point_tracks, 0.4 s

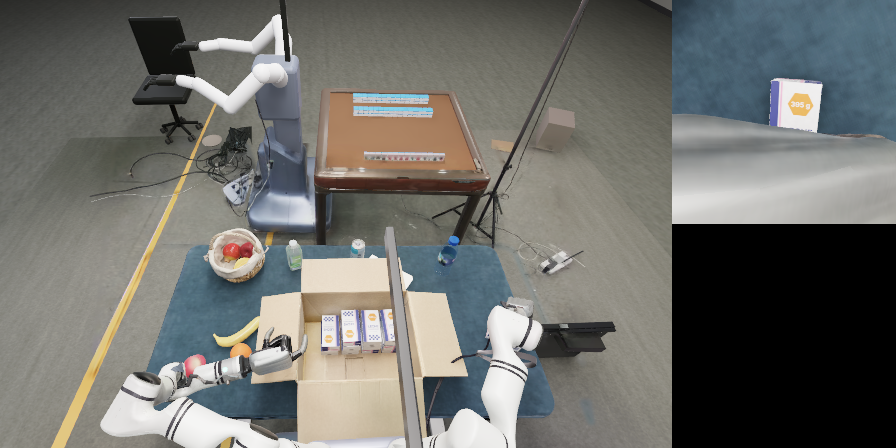R 617 351 1252, -13 73 67, 40 -58 71, 83, tips -29 80 131, -43 150 141, -39 72 81, -50 83 67, -67 79 58. L -137 315 1011, 24 -26 94, 96 18 -20, 87, tips 27 74 134, 48 149 144, 39 75 76, 52 82 65, 66 79 53. Camera 1277, 1 -66 -75
0: (527.0, 303.5, 1.172)
1: (509.4, 334.7, 1.216)
2: (510.9, 312.2, 1.289)
3: (-0.029, 0.080, 0.131)
4: (-0.043, 0.150, 0.141)
5: (-0.039, 0.072, 0.081)
6: (-0.050, 0.083, 0.067)
7: (-0.067, 0.079, 0.058)
10: (270.8, 360.1, 0.898)
11: (305.8, 338.6, 1.000)
12: (270.8, 329.5, 1.021)
13: (0.027, 0.074, 0.134)
14: (0.048, 0.149, 0.144)
15: (0.039, 0.075, 0.076)
16: (0.052, 0.082, 0.065)
17: (0.066, 0.079, 0.053)

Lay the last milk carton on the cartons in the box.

0: (526.2, 311.1, 1.201)
1: (508.0, 341.6, 1.244)
2: (511.4, 318.6, 1.320)
10: (270.8, 360.0, 0.898)
11: (306.9, 338.8, 1.000)
12: (269.7, 329.1, 1.022)
13: (0.027, 0.075, 0.133)
14: (0.048, 0.148, 0.145)
